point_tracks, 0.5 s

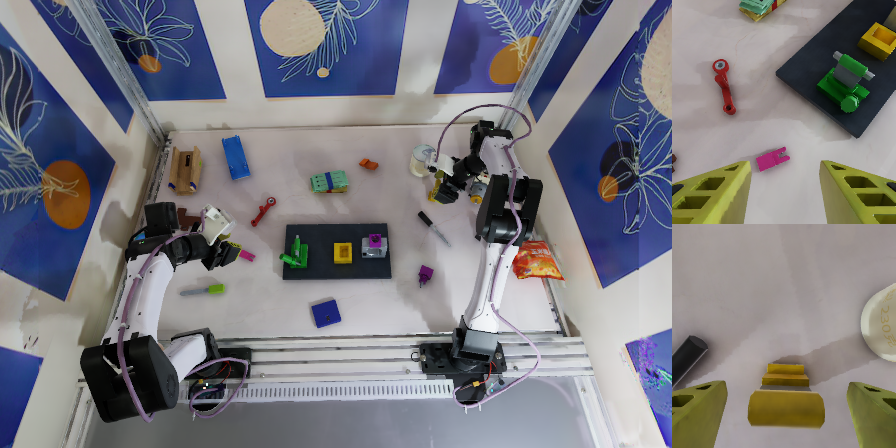R 299 -110 1095, -47 33 82, 24 -85 48, 72. L -257 44 913, 55 -8 83, 68 63 -39, 41. Camera 949, -2 -51 -86
0: (467.6, 168.4, 0.997)
1: (435.2, 199.4, 1.073)
2: (438.5, 174.8, 1.117)
10: (189.8, 248.2, 0.813)
11: (239.4, 250.0, 0.901)
12: (225.4, 234.0, 0.925)

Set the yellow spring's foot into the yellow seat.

0: (467.5, 168.8, 0.997)
1: (434.7, 199.6, 1.073)
2: (438.8, 175.2, 1.118)
10: (189.8, 248.2, 0.813)
11: (239.4, 250.1, 0.901)
12: (225.2, 233.9, 0.925)
